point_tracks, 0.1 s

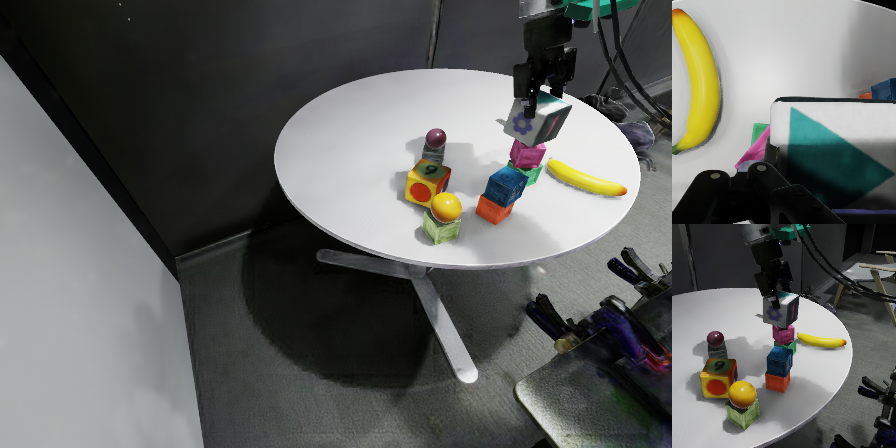R 410 -224 641, 24 87 44, -87 39 -31, 73. Camera 540, -9 -69 -71
0: (546.5, 43.2, 0.588)
1: (558.8, 104.2, 0.655)
2: (527.3, 117.5, 0.627)

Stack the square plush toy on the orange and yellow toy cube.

0: (498.2, 50.1, 0.589)
1: (511.4, 110.1, 0.654)
2: (497.0, 120.1, 0.632)
